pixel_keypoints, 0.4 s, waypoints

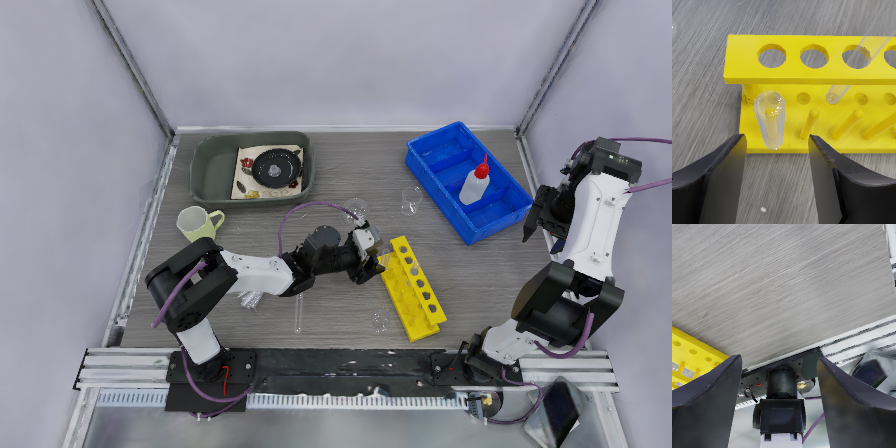R 441 36 831, 10 38 92, 88 40 -26, 54. L 102 86 946, 90 -11 42, 34 79 -51, 44. Camera 951, -2 -51 -86

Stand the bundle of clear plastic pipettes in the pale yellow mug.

R729493499684515500722538499 L476559474528569472515527482
